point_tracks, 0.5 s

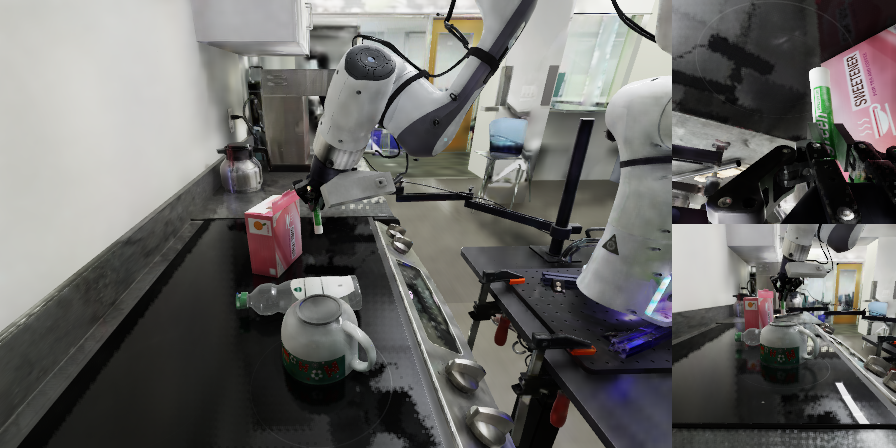R -42 -43 720, -26 51 82, -88 23 -42, 16. Camera 403, 0 -91 -40
0: (330.1, 168.9, 0.622)
1: (324.2, 202.6, 0.728)
2: (309.3, 205.9, 0.713)

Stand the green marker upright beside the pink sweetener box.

0: (344.1, 192.7, 0.654)
1: (328.4, 218.8, 0.758)
2: (320.8, 220.6, 0.749)
